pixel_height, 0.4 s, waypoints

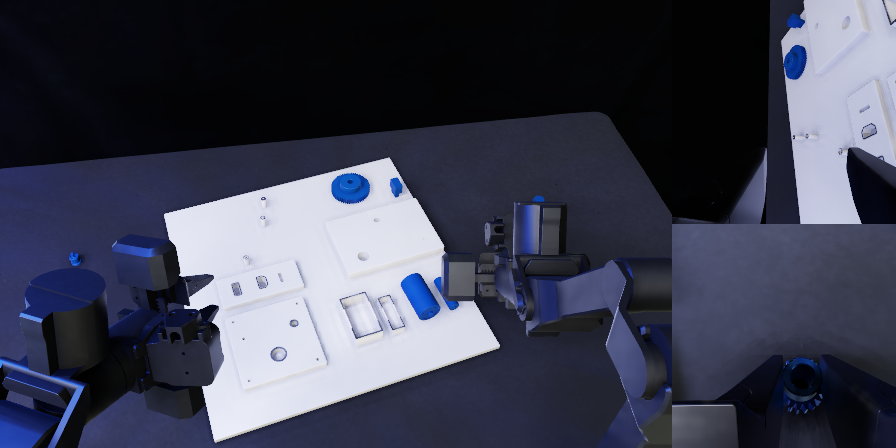R 228 710 522, 1 70 71, 100 -1 -1, 13. L -143 549 371, 46 39 80, 6 88 -47, 33. Camera 734, -1 76 65, 100 1 0

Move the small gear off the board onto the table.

R500268024501500500524 L206296185500500500501
